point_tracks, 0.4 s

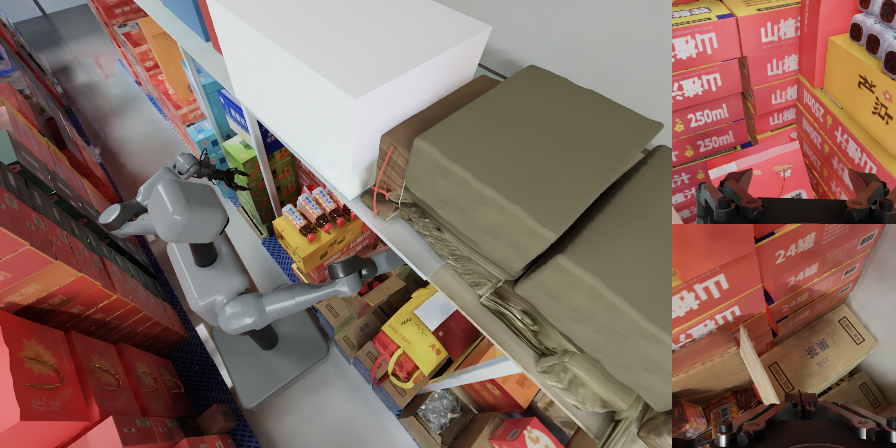R 293 128 1478, -5 16 99, 99 -13 7, 0. L -424 -203 1510, 80 17 57, 21 81 -54, 89. Camera 1795, 0 -55 -84
0: (403.6, 248.5, 1.359)
1: (394.9, 250.9, 1.477)
2: (398.9, 250.3, 1.478)
10: (224.9, 176.3, 1.441)
11: (250.2, 191.1, 1.480)
12: (249.0, 174.5, 1.539)

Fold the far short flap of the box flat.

0: (402.6, 251.2, 1.379)
1: (394.1, 253.3, 1.497)
2: (398.1, 252.7, 1.498)
